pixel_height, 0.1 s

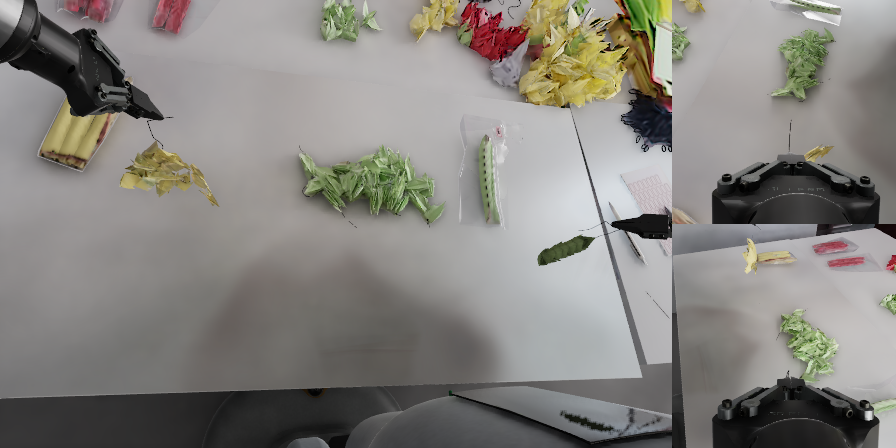R 481 439 202, -68 68 25, 34 0 94, 0. L -114 484 312, 52 84 15, 28 0 -96, 0. Camera 715, 21 91 36, 98 -22 0

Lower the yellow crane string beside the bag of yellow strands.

R620225276500500500499 L157116231
